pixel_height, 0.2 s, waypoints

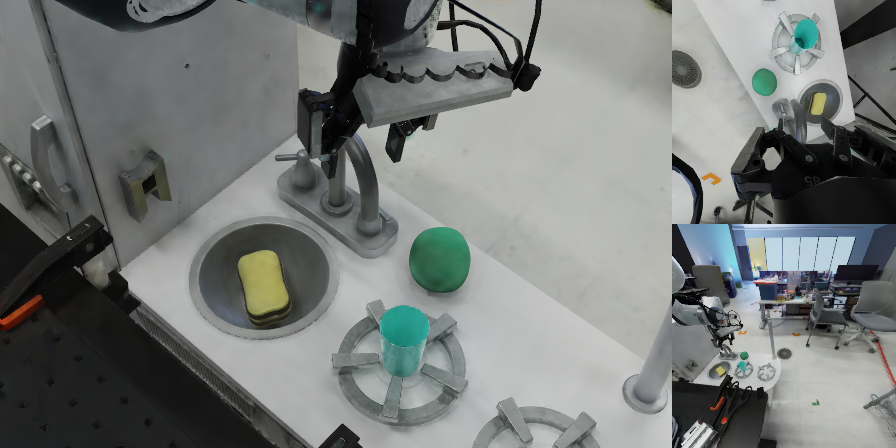R 26 730 655, -11 99 -5, -90 -12 -41, 68. Camera 885, 0 79 62, 100 0 0

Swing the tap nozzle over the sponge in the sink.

R359157152499501502499
